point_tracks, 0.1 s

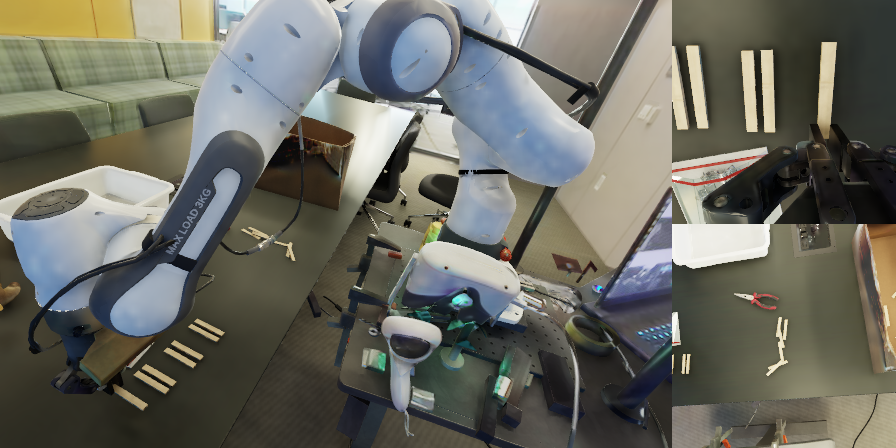R -372 265 541, -16 85 50, -39 41 -82, 9. Camera 599, 16 -85 -51
0: (96.7, 334.4, 0.480)
1: (120.0, 376.6, 0.553)
2: (103.4, 390.7, 0.529)

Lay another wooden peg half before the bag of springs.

0: (94.8, 343.6, 0.485)
1: (115.7, 385.7, 0.554)
2: (104.2, 395.8, 0.537)
